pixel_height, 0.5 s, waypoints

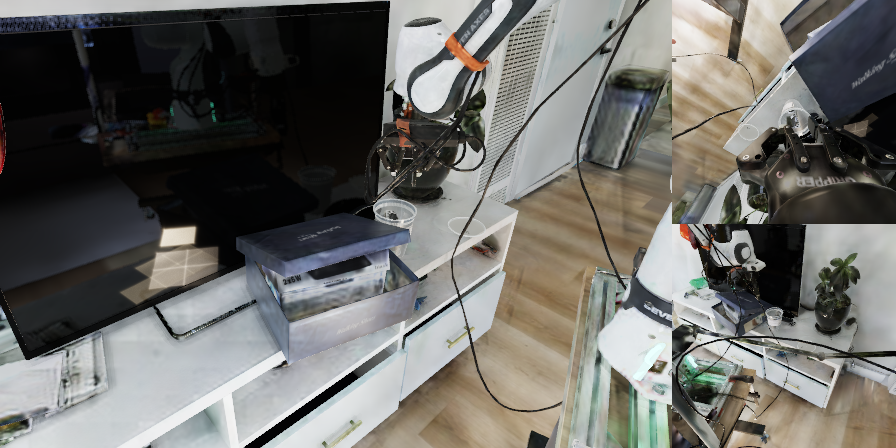R 171 440 933, 4 99 13, -99 2 10, 34. Camera 707, 1 52 86, 100 -3 0

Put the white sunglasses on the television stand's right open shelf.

R393206146511530512501
